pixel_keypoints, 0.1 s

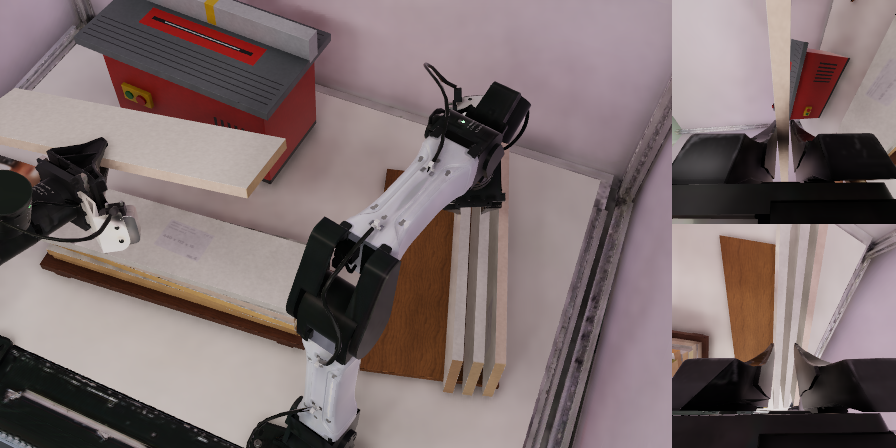R 200 -33 1101, 16 8 98, 99 -4 -16, 25. L -302 -89 967, 62 -52 59, 4 77 64, 15. Camera 1073, 0 -58 -82

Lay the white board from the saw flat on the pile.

R639461516618484513645487516 L214533514284463516281445526
